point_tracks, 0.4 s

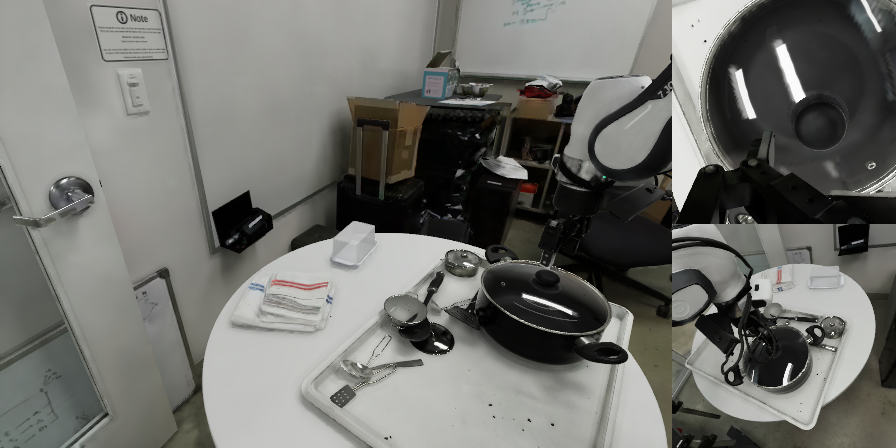R 440 72 731, -1 89 46, -82 25 -51, 87. Camera 593, 1 -89 -46
0: (575.2, 205.4, 0.676)
1: (570.3, 252.5, 0.758)
2: (542.3, 268.8, 0.704)

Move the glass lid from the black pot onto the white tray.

0: (568.7, 218.9, 0.695)
1: (564.7, 263.4, 0.777)
2: (537.0, 280.2, 0.723)
